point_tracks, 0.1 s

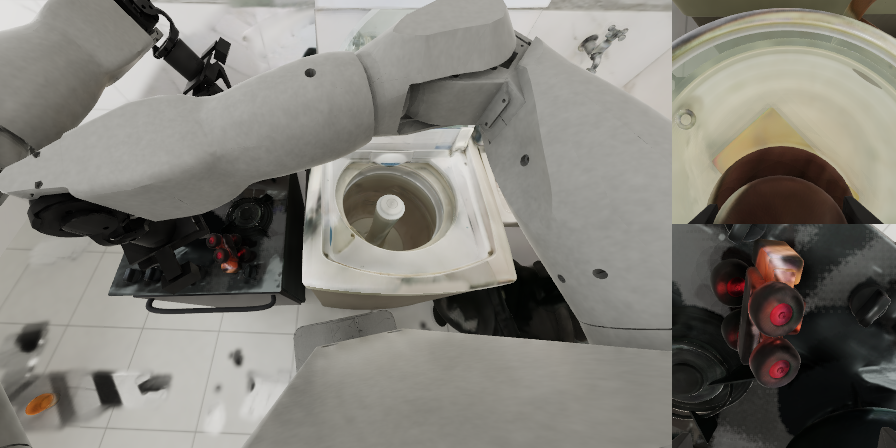R -290 37 423, -9 31 95, -82 52 -25, 68. L -275 -316 565, 50 36 79, 0 91 -42, 46. Base. Head -12 66. Camera 555, 1 -42 -91
0: (141.6, 223.4, 0.310)
1: (210.0, 230.9, 0.434)
2: (165.7, 255.0, 0.412)
10: (182.9, 59.2, 0.470)
11: (228.7, 112.0, 0.551)
12: (233.7, 95.1, 0.578)
base: (0.000, 0.000, 0.000)
head: (-0.205, 1.158)

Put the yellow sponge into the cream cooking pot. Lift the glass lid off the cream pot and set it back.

0: (141.6, 223.4, 0.310)
1: (209.9, 230.9, 0.434)
2: (165.8, 255.0, 0.412)
10: (183.7, 59.8, 0.471)
11: (229.7, 111.1, 0.554)
12: (233.9, 96.8, 0.577)
